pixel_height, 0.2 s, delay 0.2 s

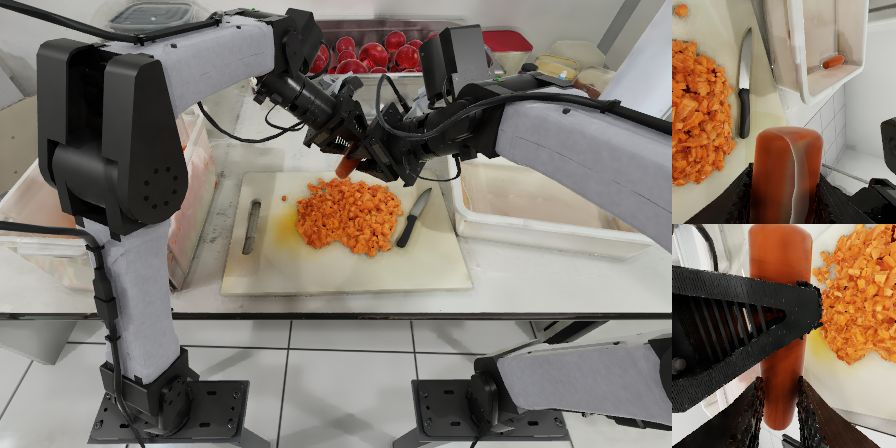R 37 353 399, -64 65 41, 60 75 -27, 23. L 53 369 447, 77 63 -9, 60 -77 -23, 31. Camera 562, 1 79 61, 100 -1 0

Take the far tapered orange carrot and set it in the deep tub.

R358160208500501499523 L364145200501499500469
